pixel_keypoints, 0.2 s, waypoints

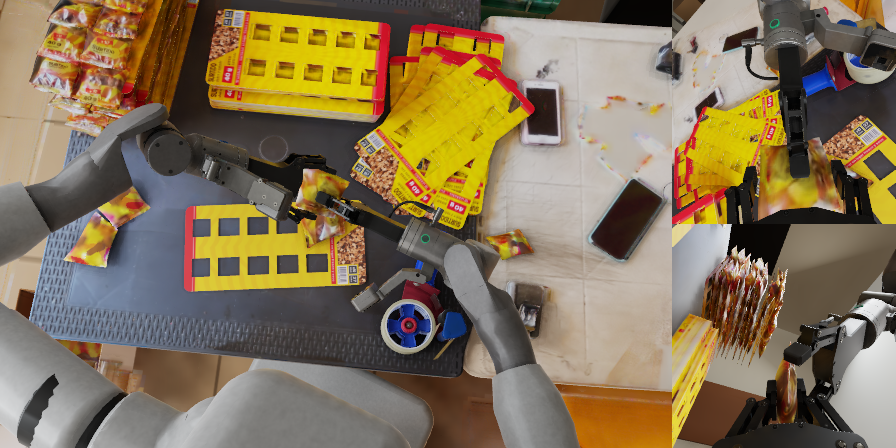R -19 -42 995, -89 -43 13, -19 11 -97, 16. L -26 -49 982, 81 22 55, -40 89 22, 71. Camera 1142, 0 -26 -96

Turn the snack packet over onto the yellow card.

R556509501491459498487461502 L418424509473495509496413508
